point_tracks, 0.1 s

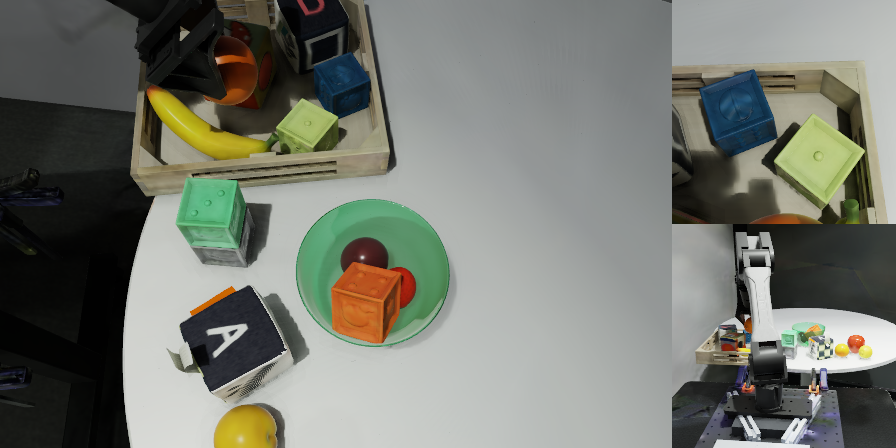R -131 -171 538, 67 24 70, 9 91 -41, 65. Camera 543, -1 -43 -90
0: (103.6, 4.3, 0.454)
1: (214.9, 35.9, 0.555)
2: (214.5, 97.1, 0.521)

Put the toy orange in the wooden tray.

0: (83.5, -38.5, 0.447)
1: (199.9, 19.1, 0.539)
2: (196.2, 51.0, 0.521)
